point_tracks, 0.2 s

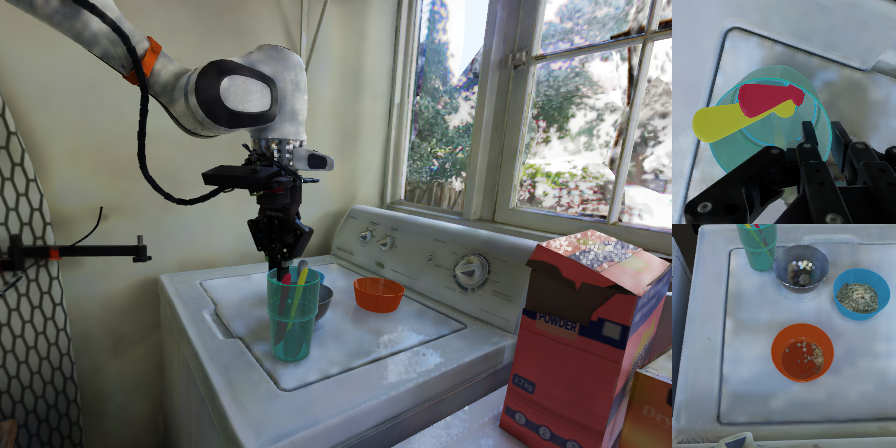R -97 81 579, -3 98 18, -80 -13 59, 13. Camera 326, 6 -98 -17
0: (278.5, 201.1, 0.558)
1: (285.7, 273.9, 0.569)
2: (271.9, 269.7, 0.589)

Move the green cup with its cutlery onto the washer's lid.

0: (273.3, 205.7, 0.559)
1: (277.6, 277.0, 0.576)
2: (269.5, 274.3, 0.588)
